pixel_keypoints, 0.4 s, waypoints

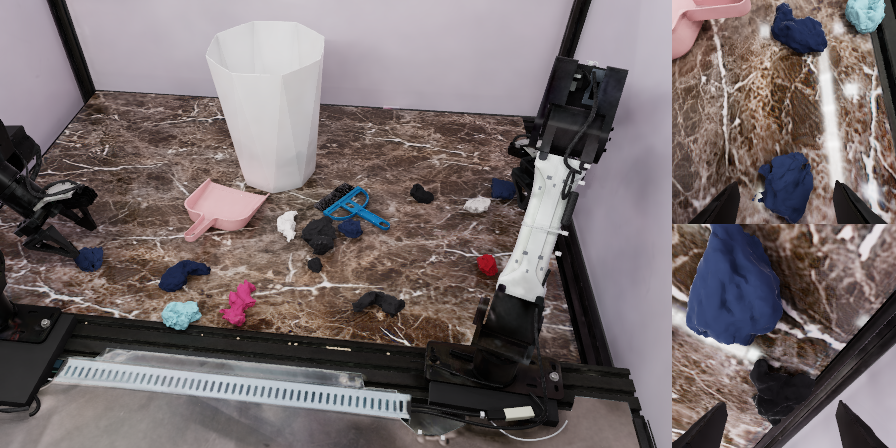R 403 -51 1114, -3 72 69, 92 -25 31, 78. L -455 26 1001, 61 63 48, -13 68 -72, 64. Camera 767, 0 -72 -69

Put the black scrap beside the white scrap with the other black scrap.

R714399513676481512719462511 L183439485232530486253485483
